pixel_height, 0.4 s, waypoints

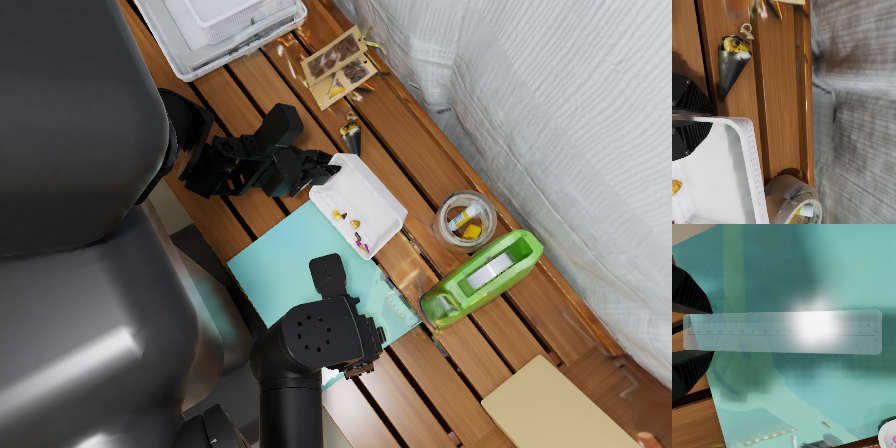R 27 1066 37, 4 100 -9, 95 -1 30, 30. L -8 1024 346, 73 65 20, 39 -15 -91, 3. Camera 1104, 0 97 23, 100 0 0

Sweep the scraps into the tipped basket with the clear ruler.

R345368039501530501470 L335163094479500523497
